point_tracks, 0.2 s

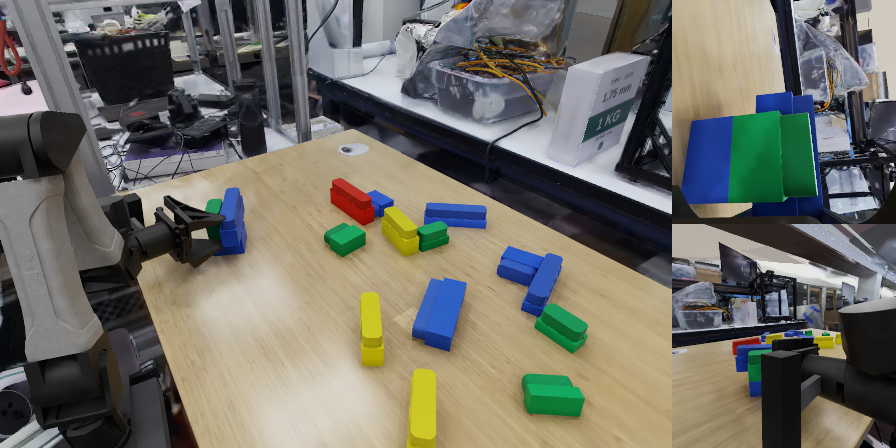R -213 17 796, 69 -32 65, 15 -82 -56, 53. Camera 514, -5 -83 -55
0: (161.9, 256.0, 0.719)
1: (223.1, 247.9, 0.817)
2: (223.1, 216.9, 0.776)

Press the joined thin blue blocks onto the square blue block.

0: (162.4, 257.5, 0.719)
1: (223.7, 241.9, 0.805)
2: (223.8, 228.1, 0.788)
